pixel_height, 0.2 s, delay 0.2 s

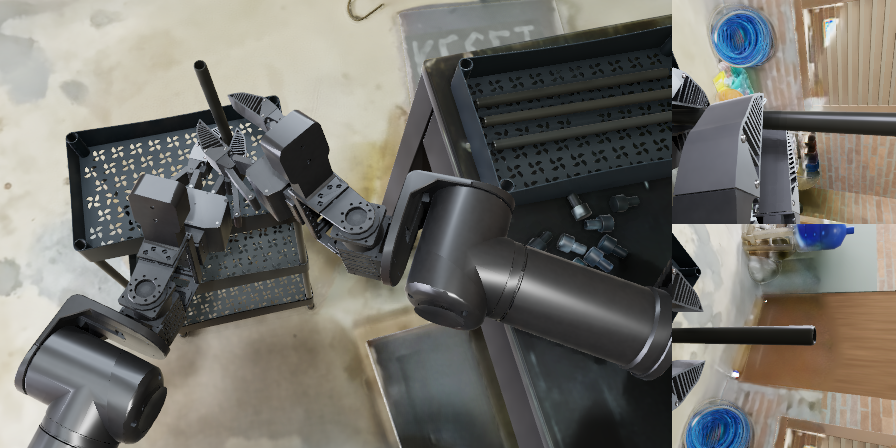R -128 632 365, -68 23 70, 71 -4 71, 40. L -132 699 372, 25 21 94, 97 0 -26, 12. Camera 1467, 0 94 35, 100 0 0

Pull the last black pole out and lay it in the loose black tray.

R219116834500500500460 L229141768500500500488
